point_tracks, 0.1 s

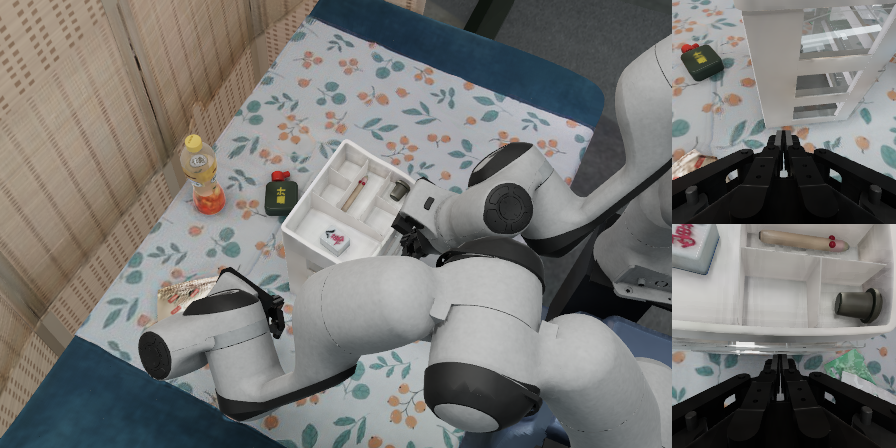R 129 29 1306, -31 15 94, 49 -82 30, 2. L -109 141 1325, 43 -13 89, 79 52 -31, 1. Camera 1327, 0 -50 -87
0: (440.2, 231.0, 1.194)
1: (406.9, 245.9, 1.303)
2: (412.5, 235.7, 1.310)
10: (236.9, 319.8, 1.218)
11: (278.9, 306.9, 1.322)
12: (269.6, 300.2, 1.328)

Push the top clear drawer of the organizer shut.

0: (429.5, 230.7, 1.198)
1: (397.9, 245.7, 1.308)
2: (403.3, 236.3, 1.314)
10: (237.4, 320.1, 1.217)
11: (279.3, 306.6, 1.321)
12: (270.4, 300.1, 1.327)
